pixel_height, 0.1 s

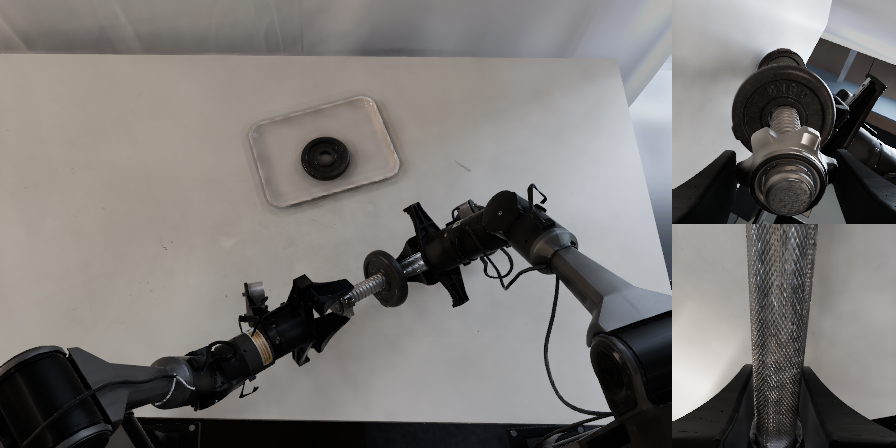R 108 830 293, -53 85 0, 44 27 -86, 25. L 1 787 224, 79 33 51, 7 -88 47, 55. Camera 930, -1 91 41, 100 1 0

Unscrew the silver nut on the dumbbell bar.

R407268100500500500475 L339302142499499499495
